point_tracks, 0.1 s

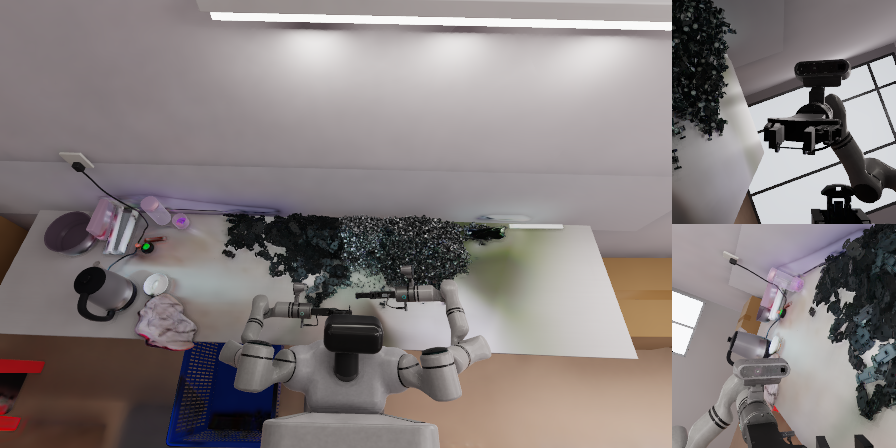R 93 271 1275, -95 9 29, 29 13 95, 28. L 44 327 1234, 100 4 -4, -3 -15 -99, 28. Camera 1431, -1 -48 -88
0: (392.1, 294.5, 1.241)
1: (359.0, 295.9, 1.252)
2: (361.8, 295.0, 1.298)
10: (315.4, 311.3, 1.239)
11: (347.9, 313.9, 1.210)
12: (347.9, 312.4, 1.258)

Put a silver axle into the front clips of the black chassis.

0: (389.9, 297.5, 1.240)
1: (357.2, 296.6, 1.228)
2: (357.5, 295.9, 1.274)
10: (315.5, 311.4, 1.239)
11: (348.0, 313.6, 1.224)
12: (348.0, 313.0, 1.244)
